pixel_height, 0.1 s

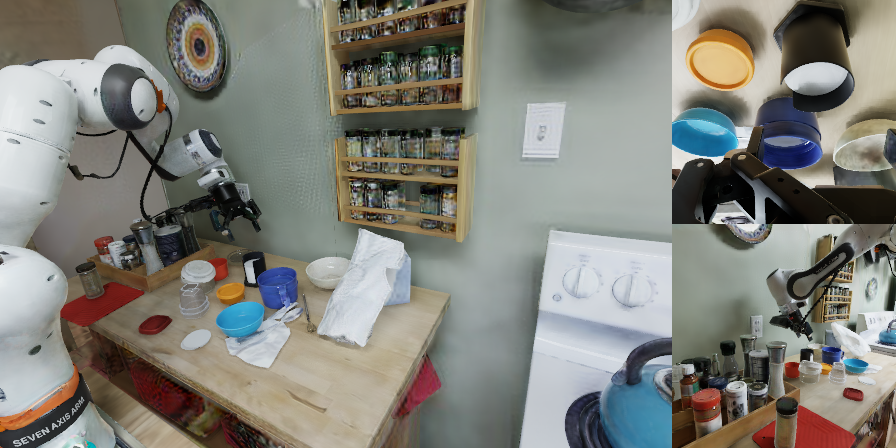R -302 384 971, 38 85 -37, 69 0 72, 87. Camera 532, -3 35 94, 100 8 0

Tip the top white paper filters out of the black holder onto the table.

R246236148500500500501
